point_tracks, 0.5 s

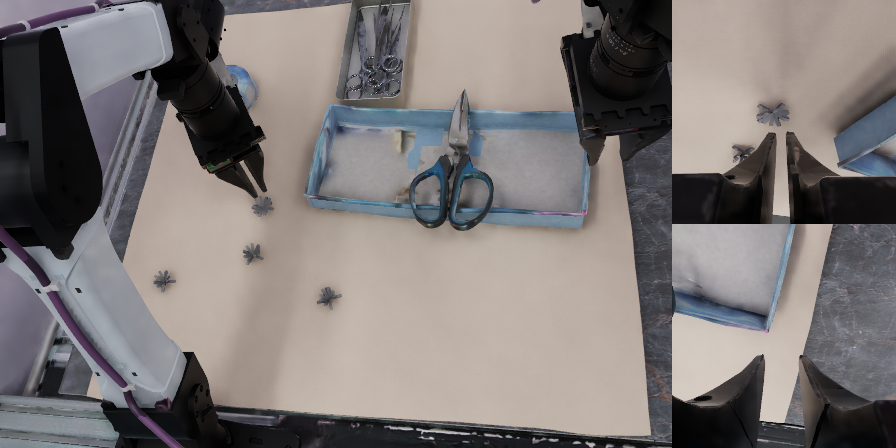R 263 -76 671, 16 25 96, 98 -10 -14, 28. L -102 -50 848, 24 44 86, 90 -43 -2, 6. Camera 703, -23 -50 -84
0: (637.5, 93.5, 0.556)
1: (580.3, 149.1, 0.674)
2: (632.1, 143.1, 0.667)
10: (215.0, 128.3, 0.744)
11: (262.6, 178.7, 0.848)
12: (243.5, 188.0, 0.848)

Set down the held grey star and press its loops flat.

0: (637.4, 93.4, 0.556)
1: (580.0, 149.0, 0.674)
2: (631.8, 143.0, 0.668)
10: (216.6, 132.0, 0.748)
11: (268.1, 181.1, 0.850)
12: (239.7, 194.7, 0.851)
